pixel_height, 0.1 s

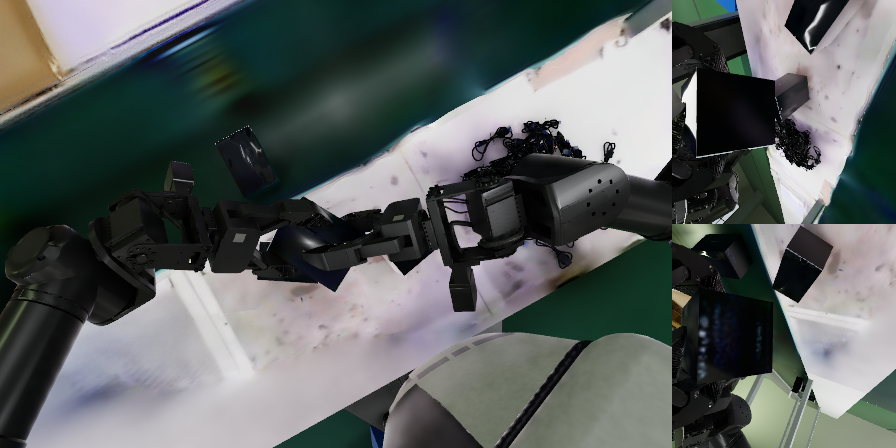R -31 644 -6, -90 42 -15, -31 -83 -45, 72. L -23 645 -3, 82 57 -5, 42 -54 73, 68. Camera 890, 0 100 4, 100 0 0

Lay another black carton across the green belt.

R315244246500500500494 L322243246500500499493
